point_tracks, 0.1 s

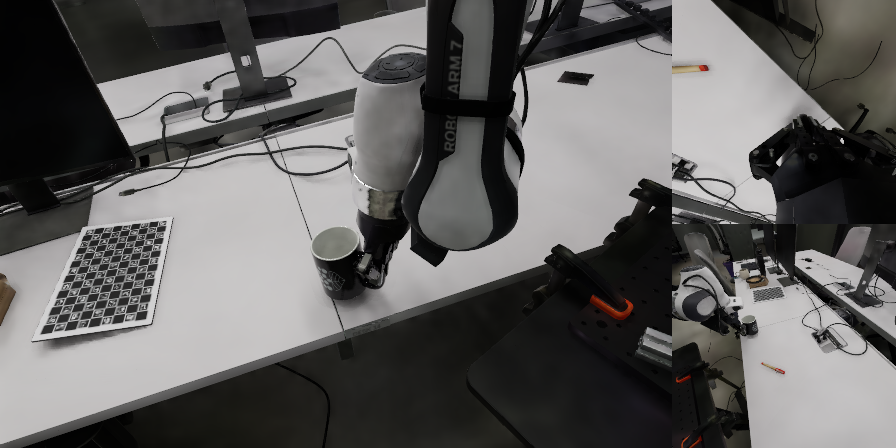R 68 79 649, 2 69 72, -52 62 -58, 16. Camera 572, -13 -73 -67
0: (383.8, 221.0, 0.562)
1: (384.0, 265.7, 0.659)
2: (373.6, 281.3, 0.638)

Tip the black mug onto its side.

0: (370.7, 181.7, 0.549)
1: (381.5, 239.9, 0.634)
2: (377.2, 248.9, 0.622)
